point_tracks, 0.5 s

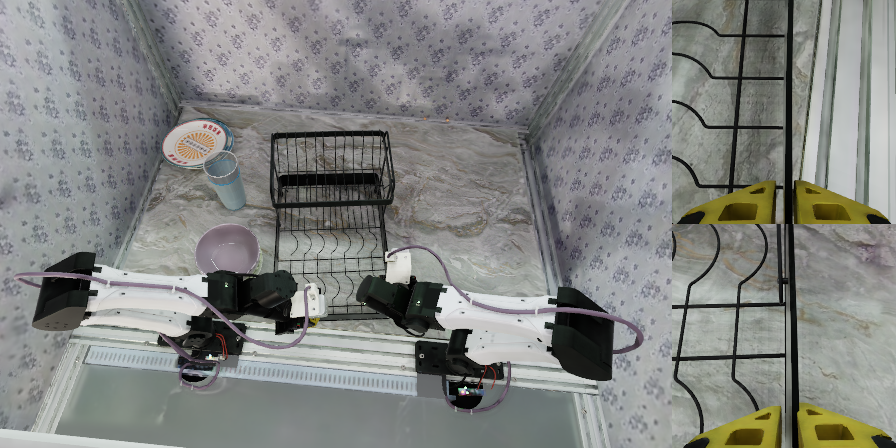R 129 133 935, -5 -24 97, 100 -2 4, 4. L -49 210 888, 69 32 65, 4 88 -48, 4. Camera 947, 1 -49 -87
0: (399.8, 300.4, 0.819)
1: (384.5, 279.1, 0.935)
2: (394.4, 278.8, 0.936)
10: (272.9, 305.6, 0.811)
11: (314.6, 320.7, 0.882)
12: (314.4, 310.3, 0.894)

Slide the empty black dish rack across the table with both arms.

0: (407.4, 279.4, 0.811)
1: (392.9, 259.4, 0.927)
2: (401.2, 259.3, 0.927)
10: (279.8, 281.9, 0.806)
11: (321.1, 299.3, 0.877)
12: (321.2, 290.8, 0.887)
